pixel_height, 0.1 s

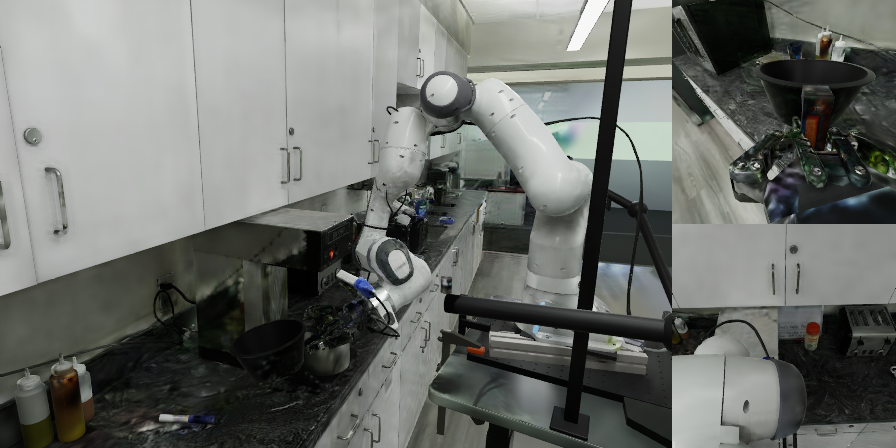R -61 500 941, -84 40 -38, -36 12 92, 27. Camera 699, 0 22 98, 100 0 0

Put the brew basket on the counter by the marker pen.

R310352188501502499473
